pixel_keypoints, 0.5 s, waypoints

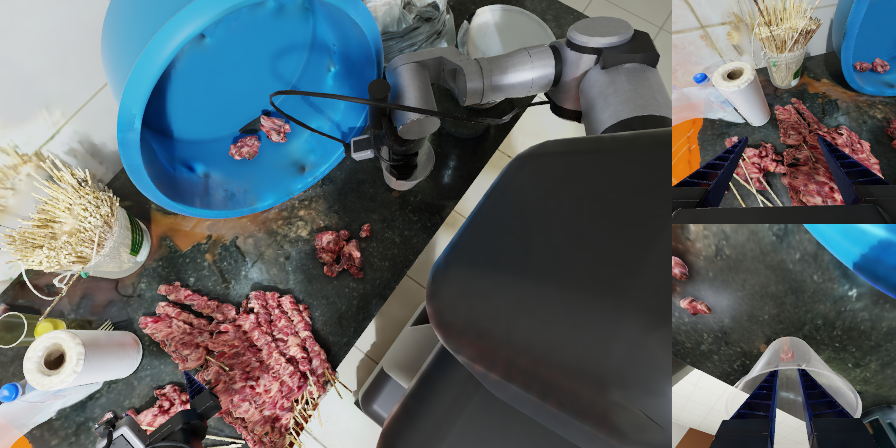R 144 -128 892, 2 29 96, -3 -96 29, 28. L -282 273 618, -50 -45 74, 80 -57 20, 103. Camera 874, -1 -28 -96

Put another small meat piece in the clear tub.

R585316307574389333572350337
